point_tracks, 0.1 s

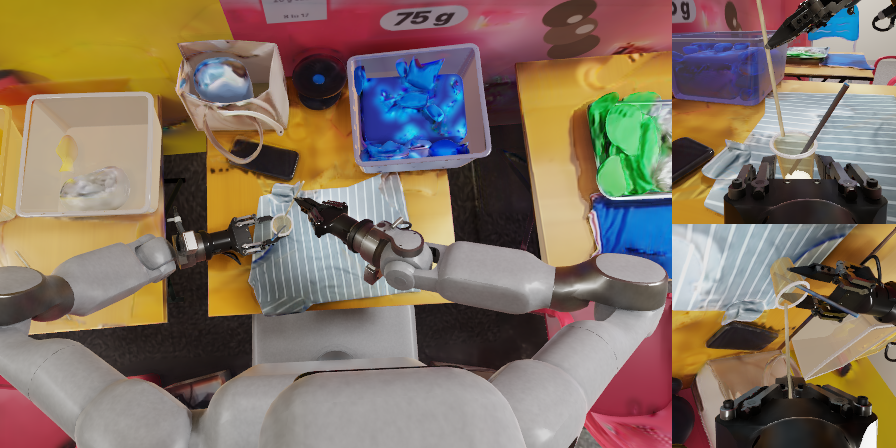R -84 -53 1074, -72 -43 54, -69 50 -53, 3. L -129 8 1179, 89 -22 40, 30 94 -17, 42. Camera 1231, 0 -18 -98
0: (337.7, 223.3, 1.009)
1: (301.0, 197.0, 1.080)
2: (293.2, 202.1, 1.068)
10: (231.9, 239.2, 1.131)
11: (285.2, 240.0, 1.173)
12: (277.7, 215.2, 1.184)

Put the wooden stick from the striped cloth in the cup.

0: (333.0, 231.3, 1.041)
1: (297.3, 205.8, 1.111)
2: (290.6, 210.1, 1.101)
10: (231.8, 239.2, 1.132)
11: (285.1, 239.6, 1.174)
12: (277.8, 215.7, 1.184)
